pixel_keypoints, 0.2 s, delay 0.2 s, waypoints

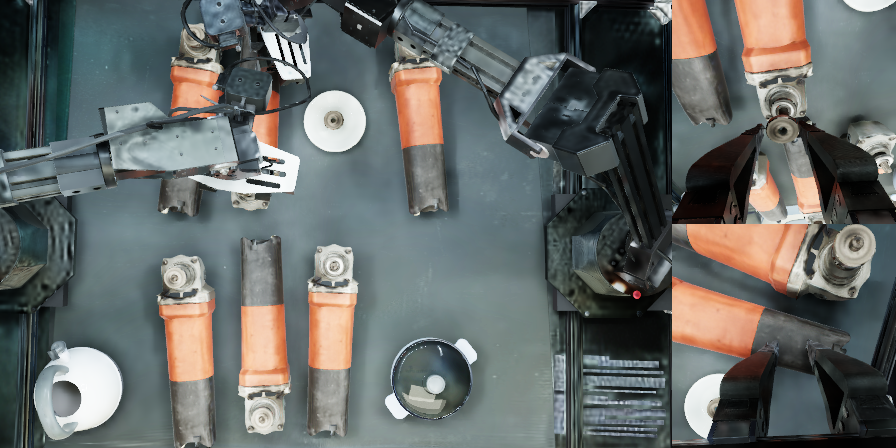R -114 -243 778, -49 17 85, -26 -96 5, 24. L -126 -53 724, -6 7 100, 98 17 4, 30. Camera 852, 3 -5 -100

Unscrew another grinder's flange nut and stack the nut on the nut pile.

R456189490425274491416227491 L397419490418441491403438493
